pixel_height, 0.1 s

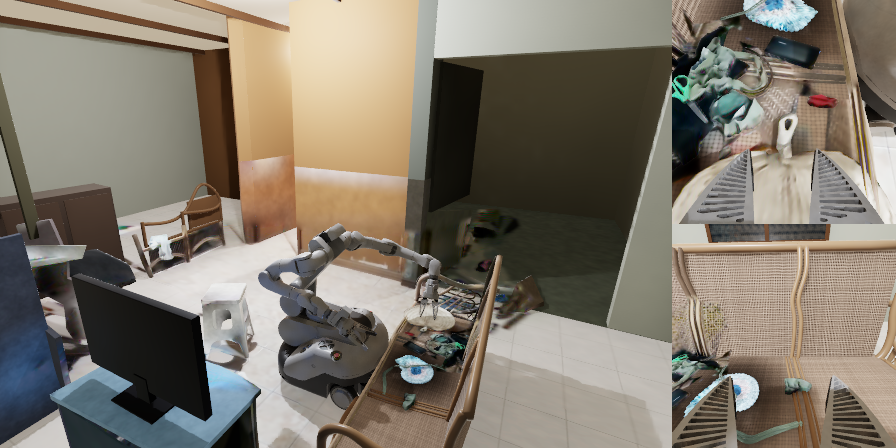R 171 1109 1544, 84 37 -40, -43 1 -90, 118. L 590 1276 2036, -17 91 -38, -91 0 41, 79. Camera 1359, 0 30 95, 100 0 0

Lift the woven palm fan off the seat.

L427318074500501500484
